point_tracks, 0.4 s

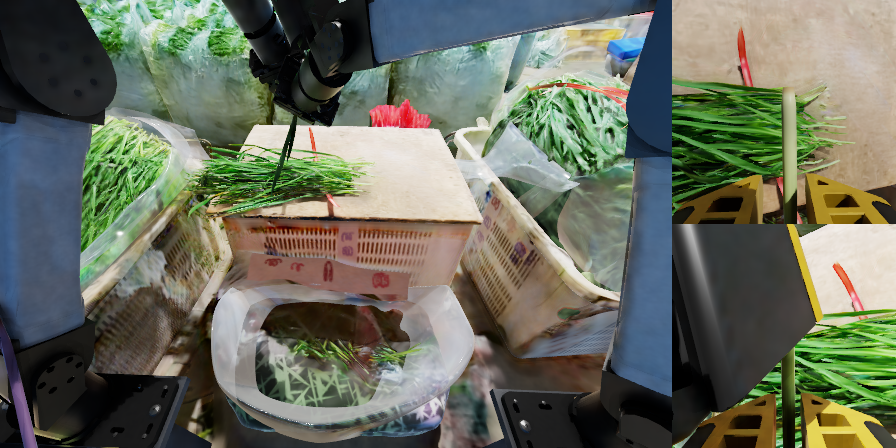R -70 -211 500, -35 -11 93, 86 36 36, 8. L -73 -258 532, 32 32 89, 94 -20 -27, 17. Camera 404, 0 -72 -69
0: (315.6, 84.0, 0.388)
1: (290.3, 103.8, 0.495)
2: (304.3, 111.6, 0.505)
10: (264.0, 32.1, 0.425)
11: (307.2, 87.5, 0.527)
12: (289.8, 93.8, 0.537)

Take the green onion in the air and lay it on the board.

0: (315.6, 84.0, 0.388)
1: (290.7, 104.0, 0.495)
2: (303.9, 111.4, 0.505)
10: (233.8, 5.7, 0.396)
11: (285.0, 69.6, 0.499)
12: (266.7, 76.1, 0.509)
